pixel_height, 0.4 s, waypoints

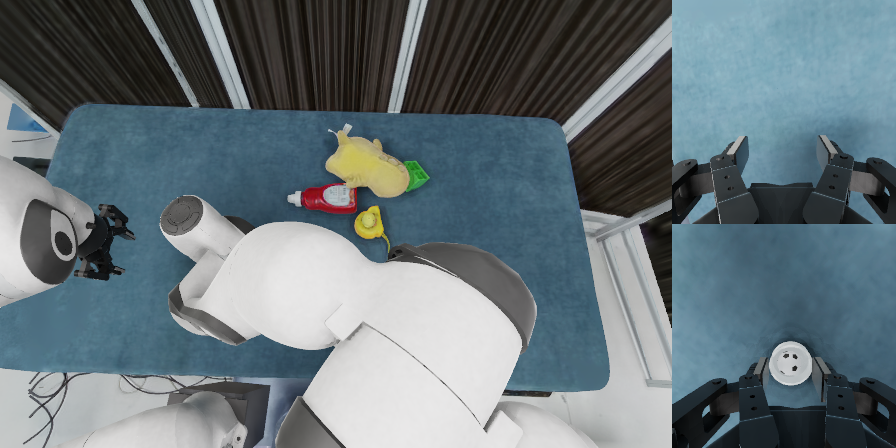R -240 824 206, 0 100 0, 72 0 69, 39. L -438 689 204, 0 100 0, 11 0 99, 60. Camera 863, -1 93 36, 100 1 0

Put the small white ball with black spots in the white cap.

R231261107500500500503 L122253174500500500499
